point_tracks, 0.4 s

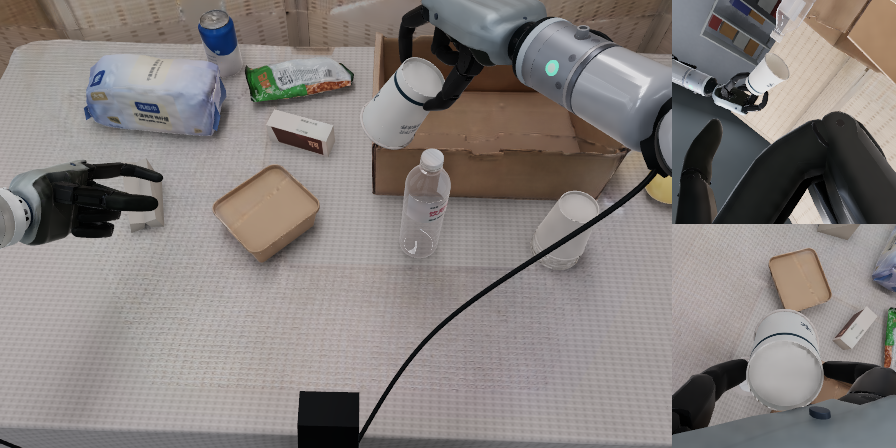R 90 -152 592, -51 48 72, -34 -88 34, 54, tips -1 96 123, -13 138 143, -18 80 87, -32 84 75, -49 86 65. L -210 -38 630, 94 -30 14, -24 -33 91, 93, tips 25 73 138, 40 153 144, 31 82 79, 47 86 69, 60 82 58. Camera 729, -4 -55 -84
0: (502.1, -5.9, 0.506)
1: (434.4, 109.2, 0.579)
2: (407.0, 54.4, 0.604)
3: (-0.001, 0.096, 0.123)
4: (-0.013, 0.138, 0.143)
5: (-0.018, 0.080, 0.087)
6: (-0.032, 0.084, 0.075)
7: (-0.049, 0.086, 0.065)
10: (42.2, 222.2, 0.613)
11: (153.3, 177.7, 0.681)
12: (146.6, 205.4, 0.578)
13: (0.025, 0.073, 0.138)
14: (0.040, 0.153, 0.144)
15: (0.031, 0.082, 0.079)
16: (0.047, 0.086, 0.069)
17: (0.060, 0.082, 0.058)

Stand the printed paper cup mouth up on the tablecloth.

0: (515.5, 44.4, 0.520)
1: (418.1, 130.6, 0.585)
2: (402.3, 69.0, 0.600)
10: (102.7, 244.9, 0.618)
11: (205.4, 191.8, 0.679)
12: (193.0, 198.8, 0.569)
13: (0.025, 0.072, 0.138)
